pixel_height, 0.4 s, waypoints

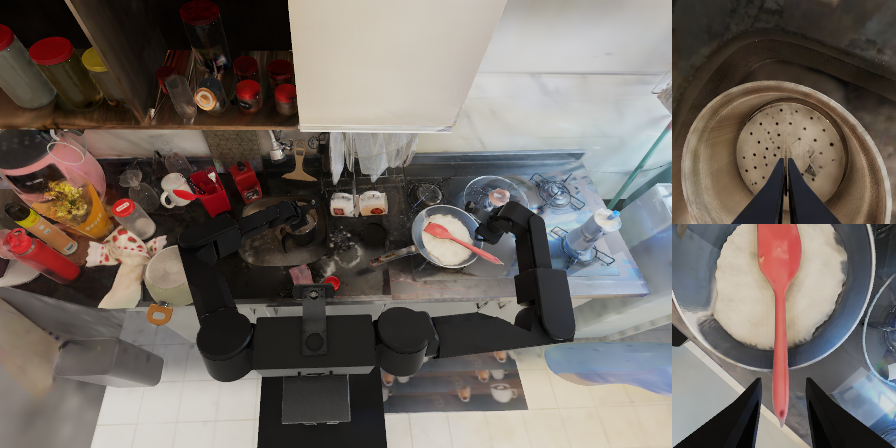R 485 1006 544, -10 98 17, 61 -8 78, 33. L -111 1206 711, 26 90 36, 47 21 -86, 3. Camera 1234, 2 87 50, 100 -2 0

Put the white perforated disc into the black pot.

R481235228500500500502 L303221020499500501497
